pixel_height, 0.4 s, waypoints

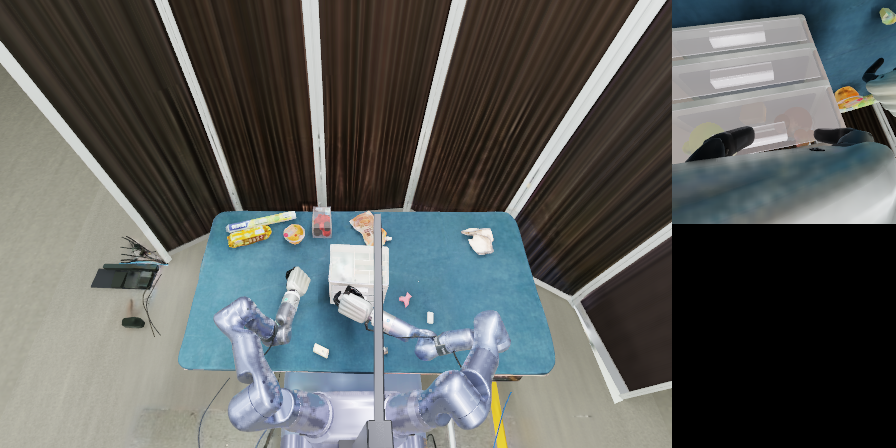R 34 1217 501, -11 68 73, -98 -20 4, 53, tips -4 89 122, -14 132 140, -22 85 85, -38 77 76, -54 79 68. L -182 1342 585, -36 91 20, 50 0 87, 47, tips -5 88 121, 8 126 142, 19 82 84, 31 76 70, 49 80 63. Camera 1411, -1 84 54, 100 1 0

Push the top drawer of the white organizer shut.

R350299189504501496499t500500499i500499500 L293286069500500500497t500500500i500500500
